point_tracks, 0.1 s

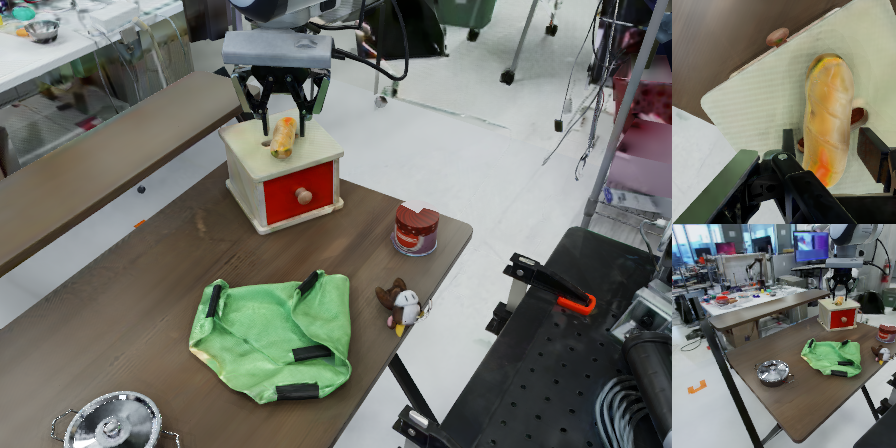R -78 -145 918, 0 77 64, -100 -2 3, 51. Camera 610, 0 -77 -64
0: (279.8, 52.9, 0.841)
1: (308.0, 128.6, 0.916)
2: (261.3, 127.7, 0.919)

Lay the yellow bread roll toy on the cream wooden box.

0: (277.5, 25.9, 0.817)
1: (306.2, 106.0, 0.893)
2: (258.6, 105.0, 0.895)
